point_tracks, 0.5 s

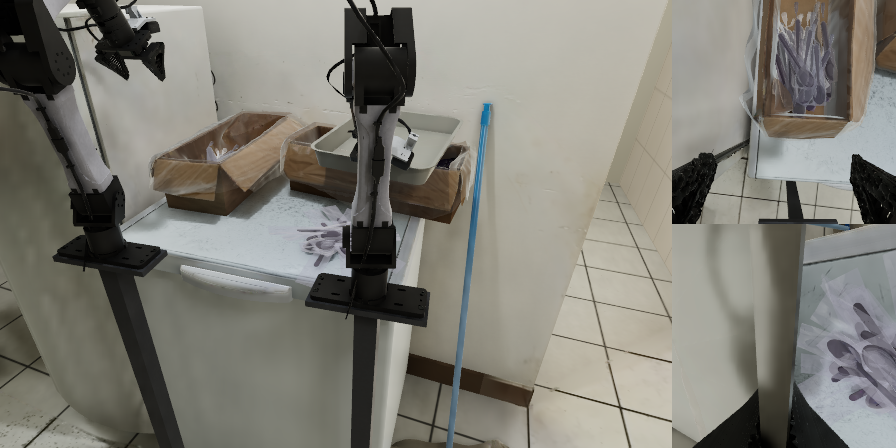R 93 -124 985, 19 61 77, -39 76 -51, 10. L -439 -340 951, 12 55 83, 97 12 -22, 94. Camera 542, 0 -87 -50
0: (368.8, 131.6, 0.893)
1: (377.6, 167.1, 0.993)
2: (373.3, 175.9, 0.977)
10: (113.2, 24.7, 0.852)
11: (165.0, 75.4, 0.939)
12: (121.6, 73.4, 0.964)

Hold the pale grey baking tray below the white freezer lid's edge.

0: (378.6, 100.9, 0.848)
1: (384.5, 143.4, 0.945)
2: (381.8, 149.2, 0.935)
